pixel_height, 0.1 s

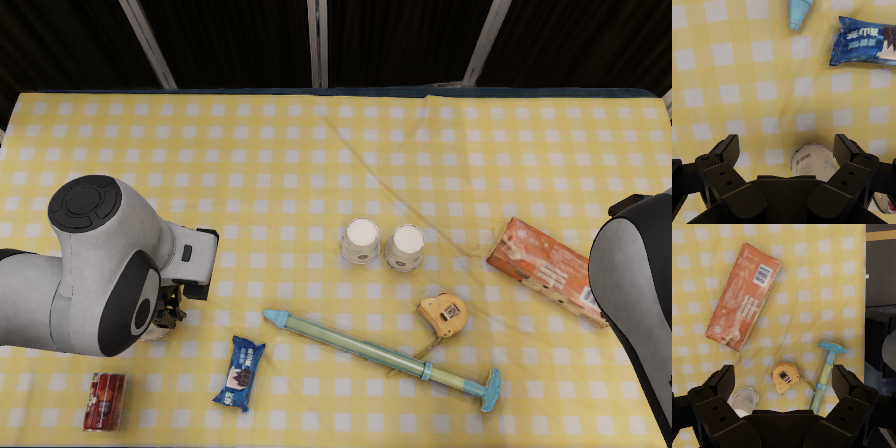R 330 577 158, 0 100 -1, -11 -1 -99, 85. L -241 758 193, 1 100 0, -10 0 -100, 85. Camera 872, 0 93 37, 100 0 0

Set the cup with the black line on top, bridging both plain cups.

R607278295 L163295115500500501500
